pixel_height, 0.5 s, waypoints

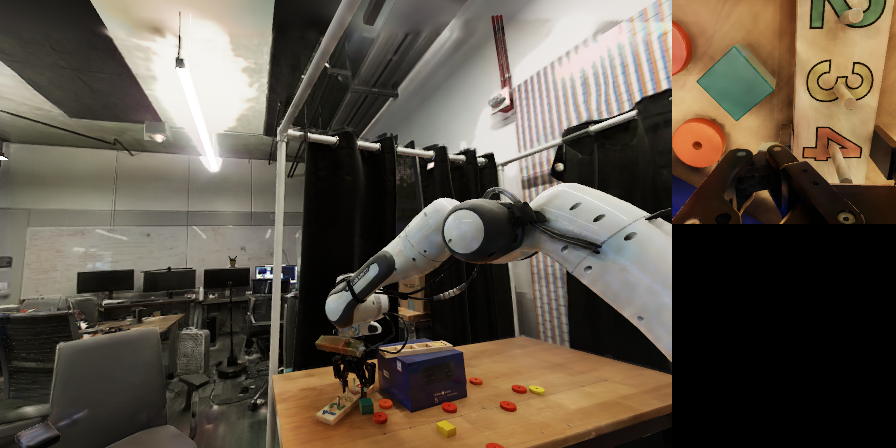R 37 380 852, 0 100 0, -81 0 58, 54. Camera 392, 1 -14 99, 100 4 0

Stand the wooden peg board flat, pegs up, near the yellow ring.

R350320221499499500459
